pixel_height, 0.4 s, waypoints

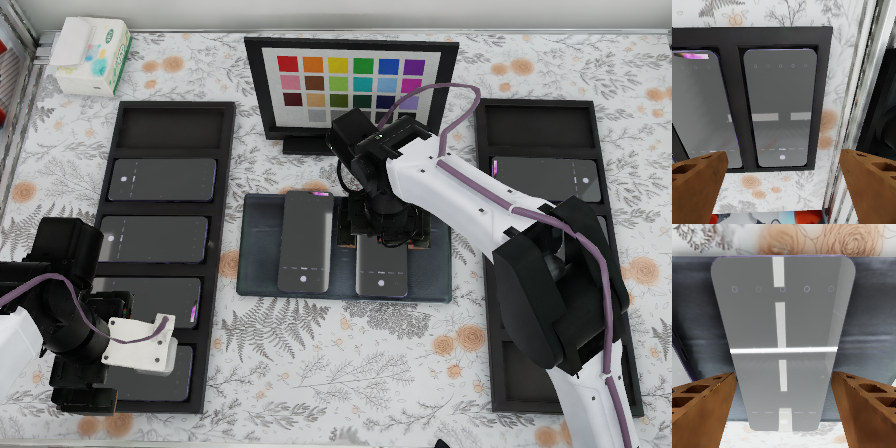R 52 833 358, 0 100 -2, 100 0 -4, 75. L -295 769 171, 2 100 -3, -2 -3 -100, 88. Camera 863, -2 91 42, 100 2 0

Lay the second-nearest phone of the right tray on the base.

R383245020497500499490 L114360094500500500499
